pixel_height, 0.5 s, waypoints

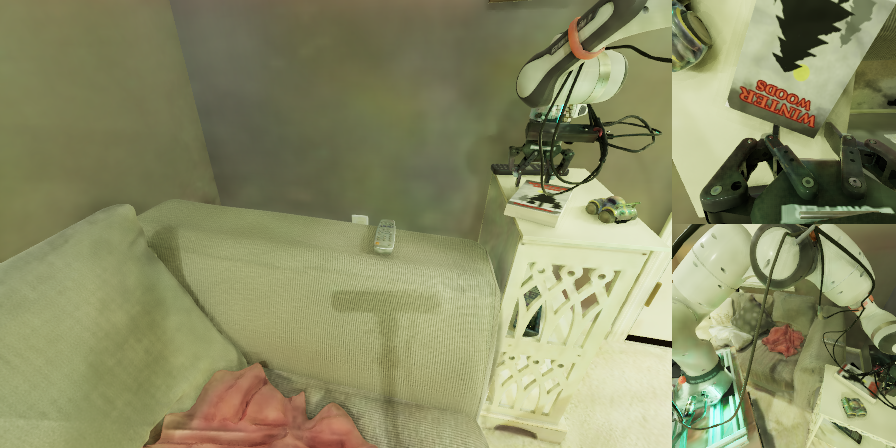R 497 372 786, 0 100 1, -95 0 31, 61. Camera 391, -2 51 86, 100 5 0

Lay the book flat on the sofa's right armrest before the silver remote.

R528187018499451500501
